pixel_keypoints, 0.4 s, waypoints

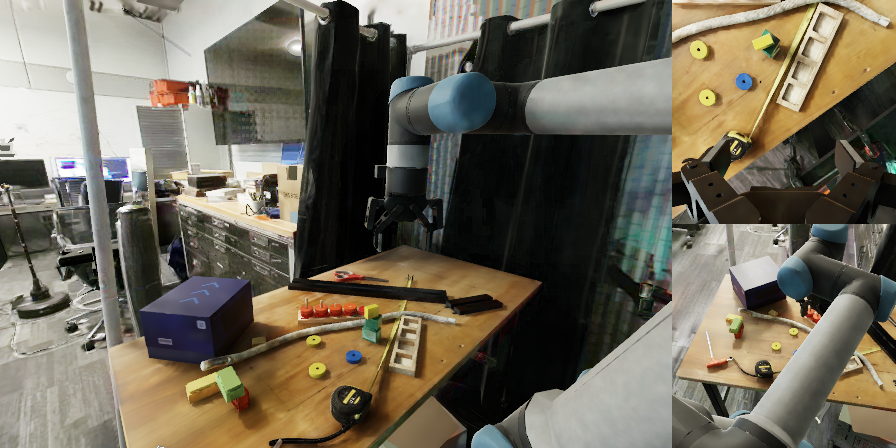R 130 46 592, -1 97 23, 100 -1 7, 85. Camera 461, -1 -97 -24

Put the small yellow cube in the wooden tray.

R537511707522587682549578715
